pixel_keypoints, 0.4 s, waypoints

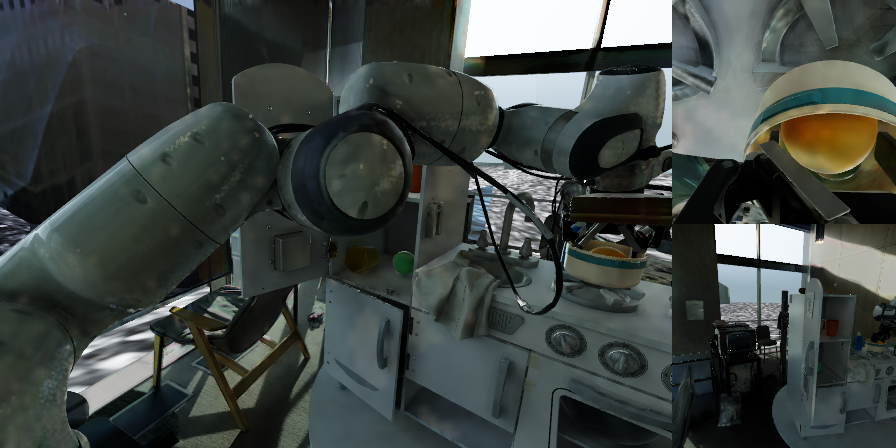R 513 64 629, 31 81 50, -80 -6 59, 72. Camera 266, 3 -97 -24

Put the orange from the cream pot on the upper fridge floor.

R775474502786555524751550485
